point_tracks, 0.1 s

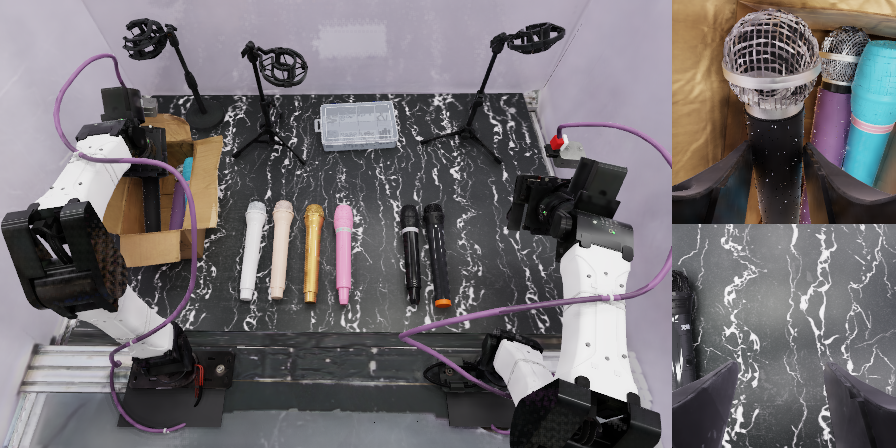R 367 -19 758, 8 -30 95, 100 8 -6, 61. L -411 -115 875, -28 -5 96, 96 -5 28, 36. Camera 834, -2 -49 -87
0: (556.2, 234.3, 0.644)
1: (506.2, 212.5, 0.761)
2: (549.7, 215.8, 0.756)
10: (138.9, 167.1, 0.760)
11: (163.4, 171.7, 0.883)
12: (135.5, 172.0, 0.867)

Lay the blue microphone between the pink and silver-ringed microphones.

0: (556.1, 234.3, 0.644)
1: (506.1, 212.6, 0.761)
2: (549.6, 216.0, 0.756)
10: (143.6, 170.2, 0.781)
11: (155.5, 176.4, 0.898)
12: (145.8, 176.3, 0.891)
